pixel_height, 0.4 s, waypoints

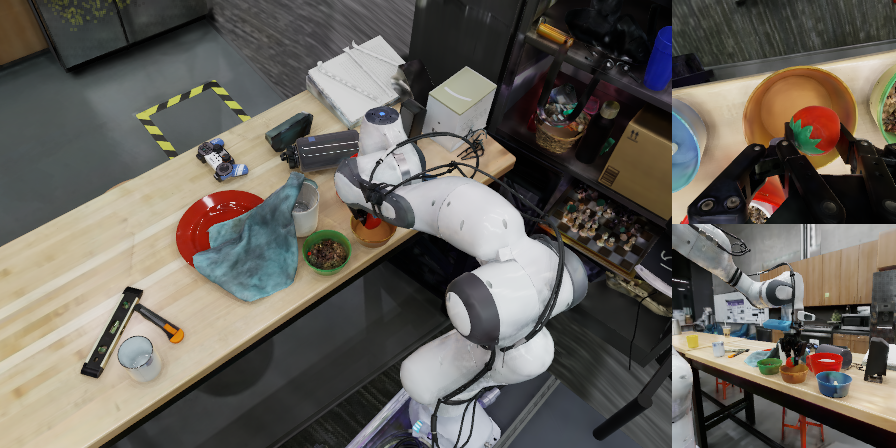R 91 1170 832, -1 100 -3, -89 -3 -46, 43. Camera 1246, 0 82 57, 100 0 0

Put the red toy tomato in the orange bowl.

R373227033503499498460
